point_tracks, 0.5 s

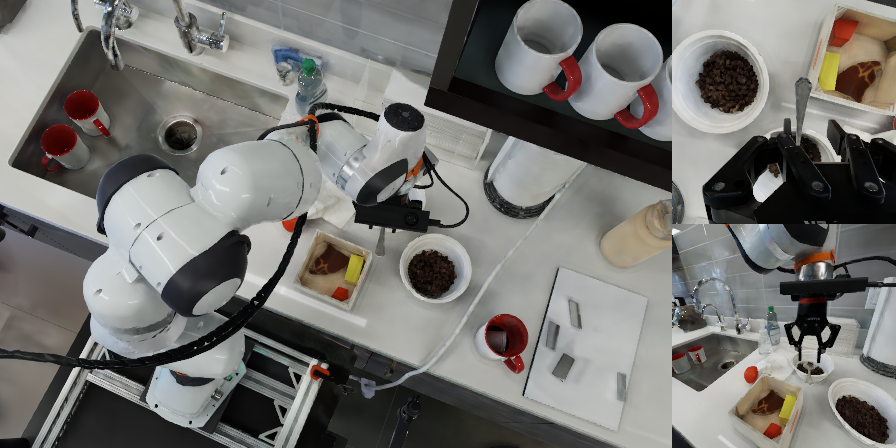R 98 2 1326, -4 53 85, -99 -15 5, 41. Camera 1401, 0 -29 -96
0: (389.3, 192.3, 1.224)
1: (397.4, 227.2, 1.324)
2: (368.6, 222.7, 1.327)

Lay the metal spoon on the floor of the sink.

0: (389.8, 192.8, 1.222)
1: (397.4, 228.0, 1.322)
2: (368.4, 223.4, 1.325)
